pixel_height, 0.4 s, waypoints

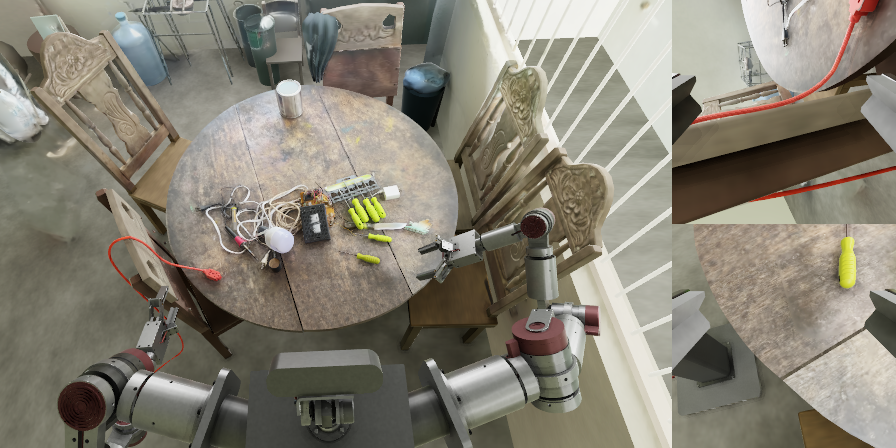R 236 1105 504, -71 70 3, 18 14 97, 82. L -506 1115 409, -5 35 93, 2 94 -35, 82. Camera 1276, -1 86 51, 100 1 0

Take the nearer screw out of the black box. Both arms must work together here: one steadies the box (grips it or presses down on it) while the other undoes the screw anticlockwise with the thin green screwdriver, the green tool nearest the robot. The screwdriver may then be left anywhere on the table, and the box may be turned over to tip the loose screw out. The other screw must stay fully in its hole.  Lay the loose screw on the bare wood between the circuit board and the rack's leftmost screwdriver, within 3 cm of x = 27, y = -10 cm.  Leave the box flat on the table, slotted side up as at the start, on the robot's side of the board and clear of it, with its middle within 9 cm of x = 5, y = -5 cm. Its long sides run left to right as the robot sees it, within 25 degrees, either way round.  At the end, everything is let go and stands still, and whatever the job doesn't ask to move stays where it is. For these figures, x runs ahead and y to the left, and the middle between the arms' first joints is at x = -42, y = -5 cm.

R396251159512493539500
